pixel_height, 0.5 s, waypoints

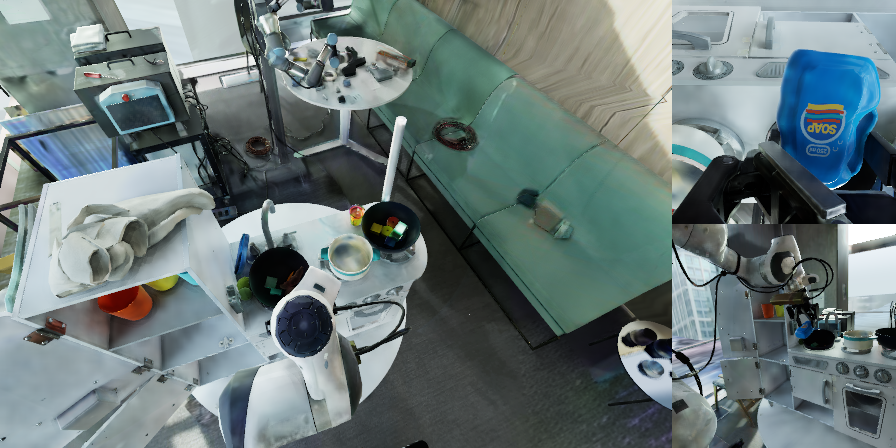R -73 690 222, -10 94 33, -96 0 -29, 65. Camera 1284, 0 82 57, 100 0 0

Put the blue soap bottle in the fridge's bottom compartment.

R246382466493460497459
